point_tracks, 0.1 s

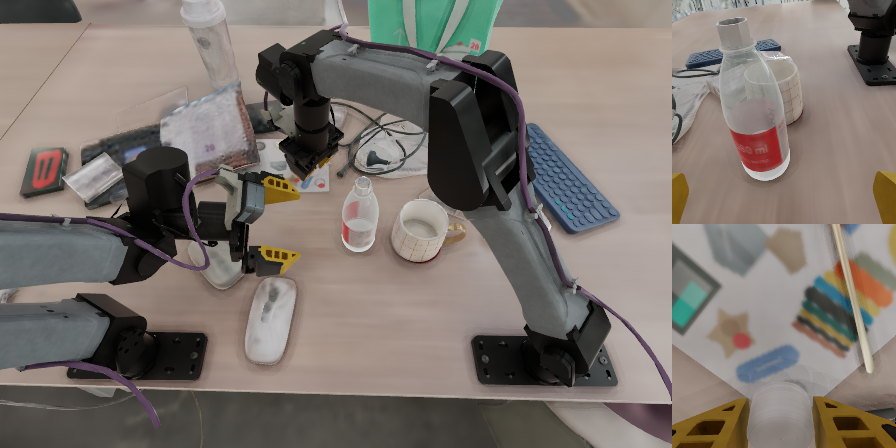R -49 -112 656, -7 43 90, 70 -62 35, 28. L -66 0 500, 98 4 20, 5 90 -43, 92. Camera 550, -1 -51 -86
0: (311.9, 125.6, 0.548)
1: (302.5, 174.6, 0.648)
2: (320.2, 160.9, 0.665)
10: (208.8, 220.8, 0.476)
11: (292.5, 259.2, 0.476)
12: (292.8, 192.3, 0.524)

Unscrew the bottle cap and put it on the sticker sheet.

0: (311.6, 129.5, 0.566)
1: (302.8, 174.7, 0.667)
2: (317.6, 163.3, 0.682)
10: (203.4, 229.2, 0.480)
11: (288.9, 262.4, 0.489)
12: (283.3, 200.7, 0.546)
